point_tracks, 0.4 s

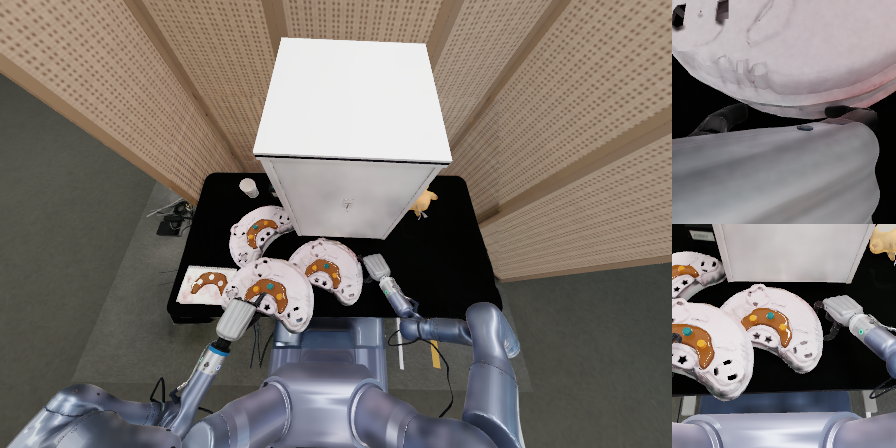R 115 202 863, -42 45 79, -27 -89 37, 75, tips 3 89 127, -6 150 141, -14 88 86, -30 82 72, -47 87 66. L -261 283 688, 32 11 94, 25 -97 3, 67, tips -14 97 127, -8 150 141, 8 84 88, 24 83 75, 41 91 65. Camera 901, 2 -37 -93
0: (378.8, 262.2, 0.768)
1: (366.1, 281.5, 0.845)
2: (359.1, 260.2, 0.880)
3: (0.003, 0.089, 0.127)
4: (-0.006, 0.150, 0.141)
5: (-0.014, 0.088, 0.086)
6: (-0.030, 0.082, 0.072)
7: (-0.047, 0.087, 0.066)
10: (232.5, 317.5, 0.575)
11: (263.8, 293.8, 0.689)
12: (257.2, 318.4, 0.686)
13: (-0.014, 0.097, 0.127)
14: (-0.008, 0.150, 0.141)
15: (0.008, 0.084, 0.088)
16: (0.024, 0.083, 0.075)
17: (0.041, 0.091, 0.065)

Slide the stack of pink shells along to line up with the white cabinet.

0: (377.0, 263.5, 0.766)
1: (364.6, 283.2, 0.842)
2: (357.3, 261.1, 0.878)
3: (0.003, 0.089, 0.126)
4: (-0.006, 0.149, 0.141)
7: (-0.047, 0.087, 0.067)
10: (229.2, 317.6, 0.575)
11: (259.4, 300.0, 0.689)
12: (256.2, 312.2, 0.687)
